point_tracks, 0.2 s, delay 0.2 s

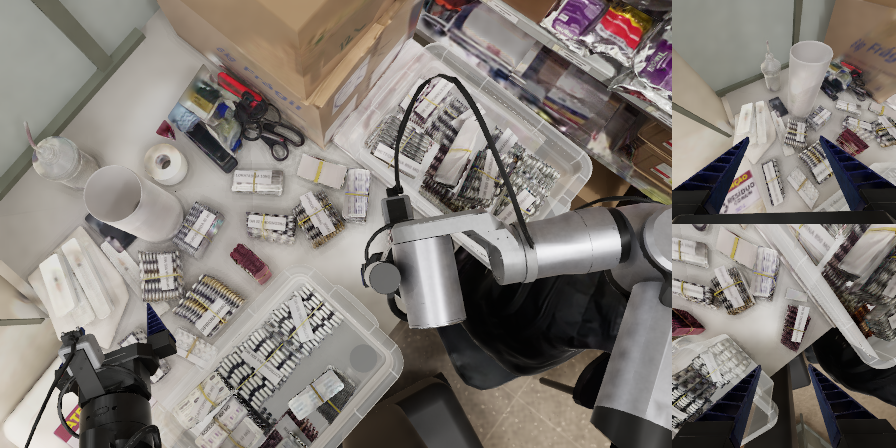R 105 71 950, -2 0 100, 99 -17 2, 69. L -333 146 885, -29 -68 68, 94 -34 6, 103. Camera 1105, 0 -14 -99
0: (411.9, 273.7, 0.830)
1: (373.4, 272.2, 0.949)
2: (427.6, 262.8, 0.951)
10: (118.1, 389.9, 0.803)
11: (154.6, 306.7, 0.888)
12: (75.9, 335.1, 0.881)

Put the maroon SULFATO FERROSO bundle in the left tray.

0: (416.8, 253.2, 0.897)
1: (382.3, 246.5, 1.017)
2: (434.1, 253.1, 1.016)
